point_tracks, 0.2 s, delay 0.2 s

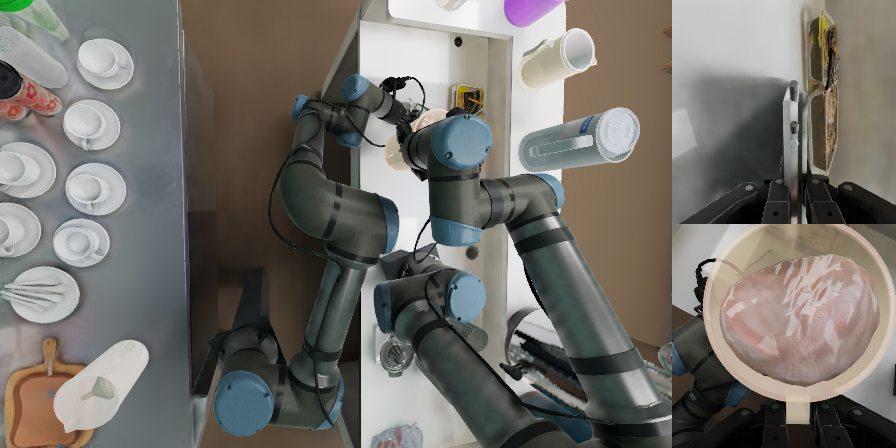R 170 -170 712, 0 -18 98, 46 87 16, 21. L 282 -351 1037, 77 11 63, 62 12 -77, 11. Camera 972, 23 5 -97
0: (420.2, 150.4, 0.594)
1: (402.5, 146.2, 0.709)
2: (409.6, 161.4, 0.715)
10: (394.1, 112.6, 0.961)
11: (419.6, 123.8, 1.025)
12: (412.4, 125.1, 1.049)

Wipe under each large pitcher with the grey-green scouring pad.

0: (420.2, 150.5, 0.594)
1: (404.3, 150.1, 0.710)
2: (407.8, 157.6, 0.713)
10: (388.8, 126.5, 0.964)
11: (413.1, 137.2, 1.033)
12: (408.4, 137.8, 1.049)
